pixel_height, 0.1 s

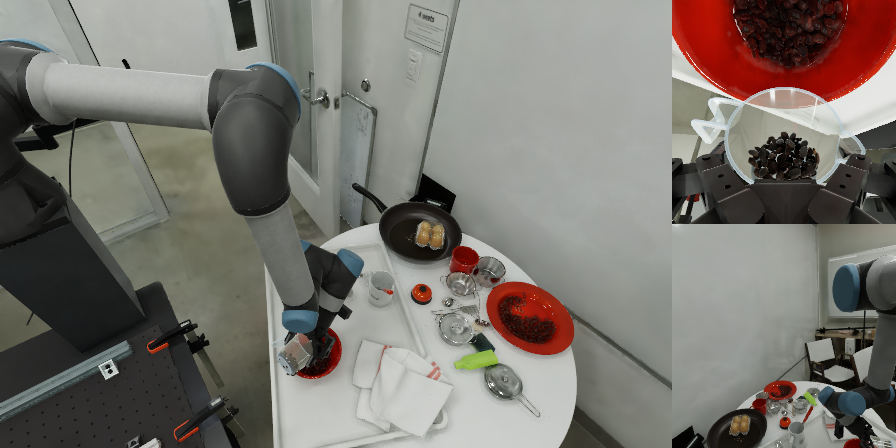R -99 901 407, -48 71 -52, 73 0 -68, 75. Camera 1019, 0 71 70, 100 0 0

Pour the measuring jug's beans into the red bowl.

R300351118492500507460
